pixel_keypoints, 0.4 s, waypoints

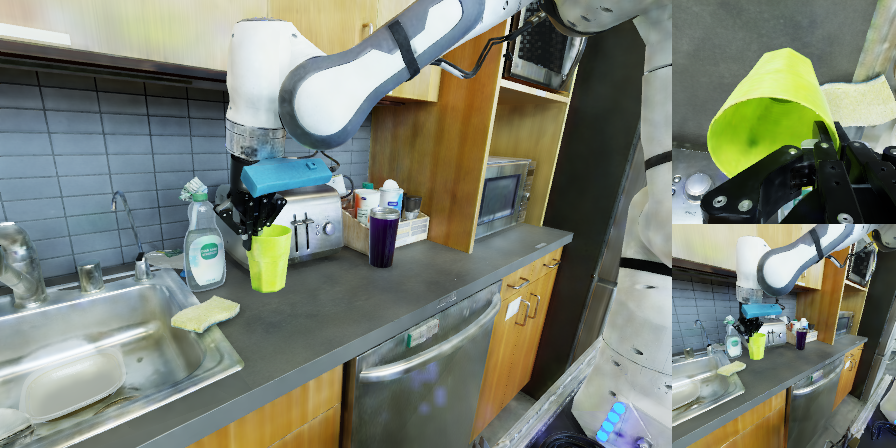R -155 33 584, -18 85 49, -72 22 -65, 7. Camera 494, 4 -96 -28

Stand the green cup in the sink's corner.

R291479275313582300297588304
